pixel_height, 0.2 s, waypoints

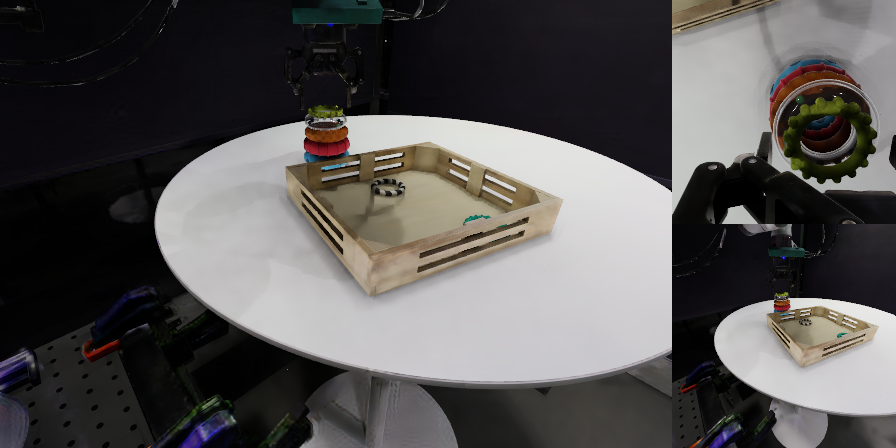R -22 153 687, -1 100 -1, -99 -1 -15, 86. Camera 267, 0 52 85, 100 1 0

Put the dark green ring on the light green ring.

R330093145500500500501
